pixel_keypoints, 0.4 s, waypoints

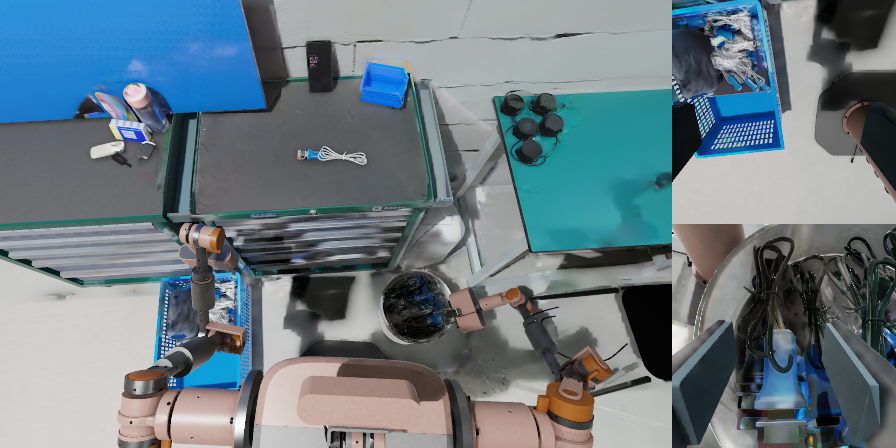R 393 360 1441, -70 42 59, -24 -90 35, 42. L -365 147 1198, 1 43 90, 100 4 -2, 78. Camera 1863, 0 -38 -93

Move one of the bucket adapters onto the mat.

R623633528598656528594637525 L374550500
